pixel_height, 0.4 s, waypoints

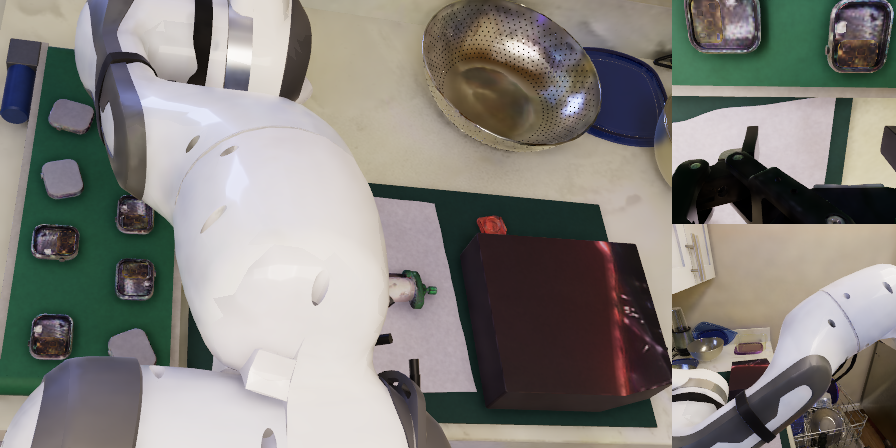R 53 788 563, 1 100 -1, -7 1 100, 87. Camera 859, 21 82 53, 97 -25 0

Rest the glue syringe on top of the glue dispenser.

R343257057501497502501
